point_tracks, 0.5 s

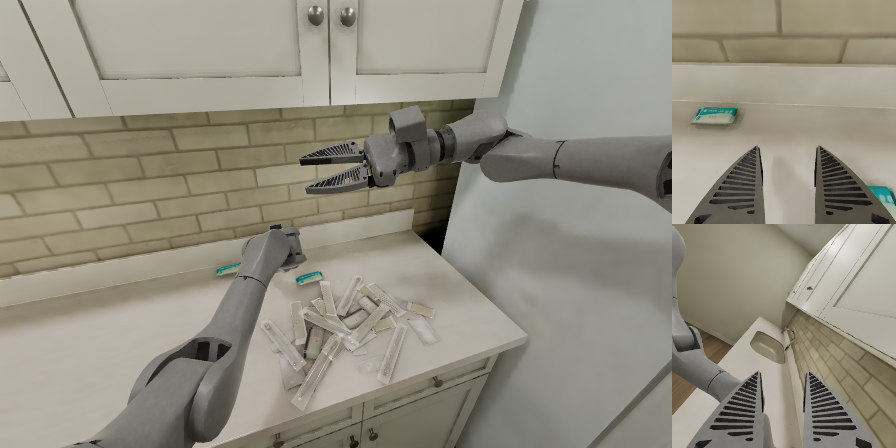R -48 -93 505, -97 22 -5, -22 -87 44, 56. L -198 142 919, -27 27 93, 93 -19 32, 71. Base. Camera 651, -1 -86 -51
0: (372.6, 160.5, 0.511)
1: (314.2, 190.9, 0.489)
2: (306.8, 158.6, 0.522)
10: (280.3, 260.6, 0.808)
11: (290.7, 262.6, 0.934)
12: (264.0, 269.0, 0.904)
base: (0.000, 0.000, 0.000)

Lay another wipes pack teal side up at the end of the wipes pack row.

0: (372.6, 160.4, 0.511)
1: (314.3, 191.3, 0.488)
2: (306.7, 158.3, 0.523)
10: (314.0, 254.5, 0.789)
11: (320.6, 257.7, 0.914)
12: (294.5, 263.8, 0.887)
